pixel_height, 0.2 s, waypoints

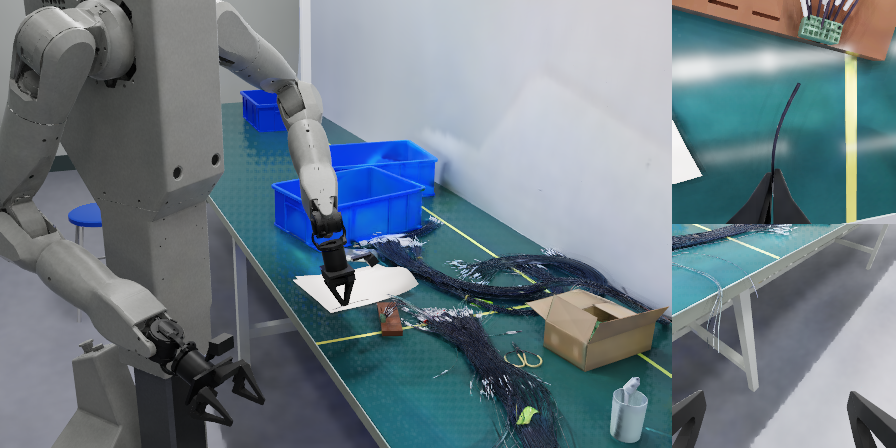R -167 799 1217, 78 37 -51, -54 -3 -84, 89. L 20 854 1776, 21 98 -8, 25 -13 -96, 2. Base. Camera 915, 0 34 94, 100 0 0

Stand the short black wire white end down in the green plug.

R244409116 L346296077498508486498 B500500500
